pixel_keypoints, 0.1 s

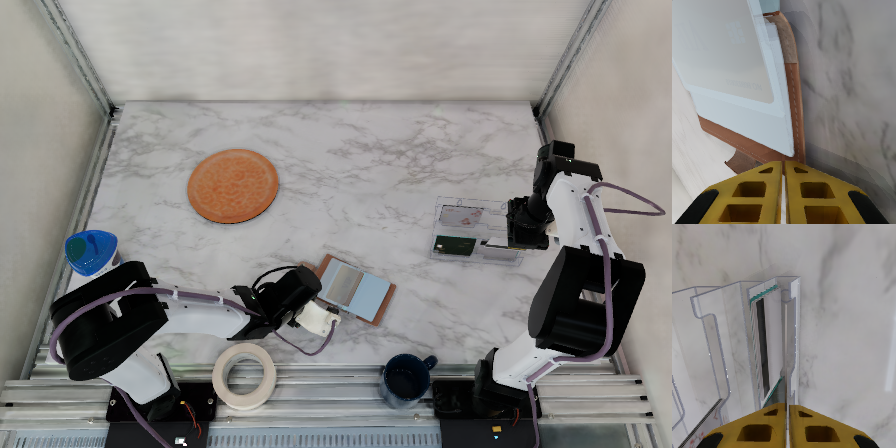R 358 32 951, -3 43 90, -11 90 -43, 0. L -58 140 997, 31 -10 94, -46 85 25, 0. Camera 944, 1 -51 -86

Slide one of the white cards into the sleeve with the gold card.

R700484500676519499676528501 L454616488478598488483582485
